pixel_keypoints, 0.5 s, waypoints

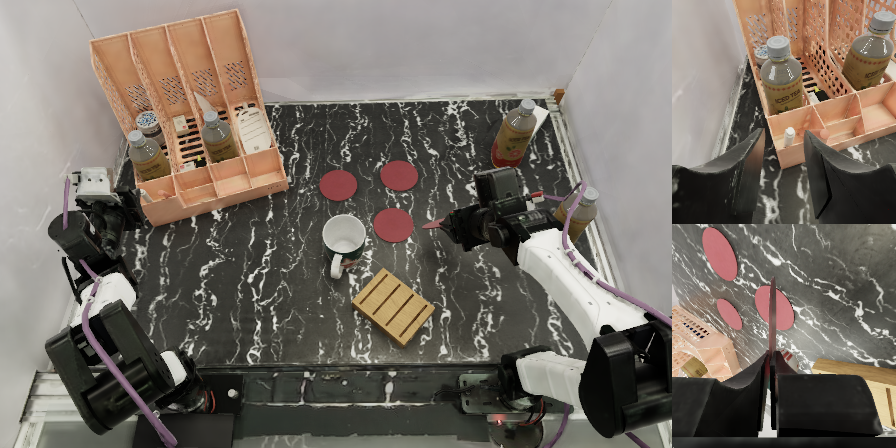R 225 0 932, -7 -9 99, 28 96 10, 3. L -412 -64 924, -3 -82 57, 100 -1 4, 34. Camera 938, -3 -51 -86

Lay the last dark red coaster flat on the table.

R641506608626468584626478588 L277529500304452500280452500
